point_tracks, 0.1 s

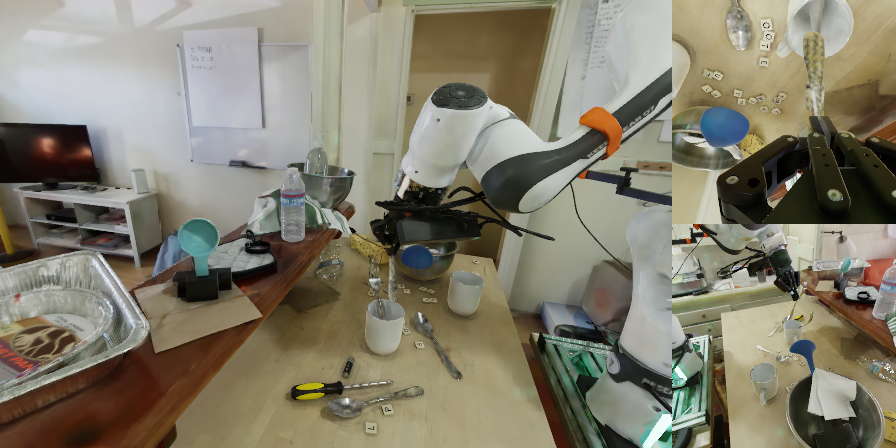R 119 52 687, -14 65 75, -97 5 -22, 7. Camera 516, 3 -94 -34
0: (409.5, 210.4, 0.597)
1: (398.2, 248.3, 0.690)
2: (386.2, 249.2, 0.684)

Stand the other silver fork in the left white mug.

0: (403.5, 212.9, 0.597)
1: (390.9, 250.3, 0.690)
2: (382.1, 251.0, 0.685)
